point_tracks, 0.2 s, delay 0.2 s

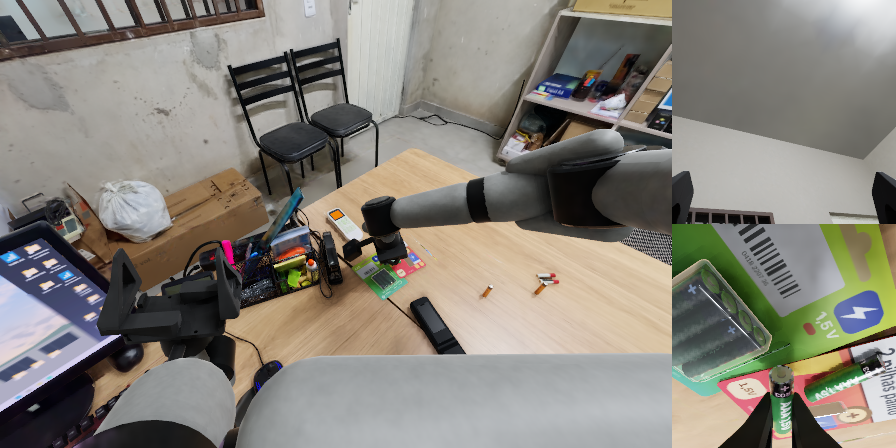R 148 94 698, 30 63 71, -11 -72 68, 9. L -175 38 289, 16 -85 -50, 96 1 28, 89. Base. Camera 602, -2 -70 -72
0: (385.4, 232.1, 0.612)
1: (395.0, 265.2, 0.688)
2: (392.1, 256.0, 0.708)
10: (185.7, 332.9, 0.350)
11: (226.9, 258.5, 0.305)
12: (111.0, 261.3, 0.274)
base: (0.000, 0.000, 0.000)

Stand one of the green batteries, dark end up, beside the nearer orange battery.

0: (408.5, 219.2, 0.578)
1: (401.8, 256.6, 0.658)
2: (401.1, 250.1, 0.672)
10: (185.4, 332.8, 0.349)
11: (226.6, 258.3, 0.305)
12: (110.6, 261.2, 0.274)
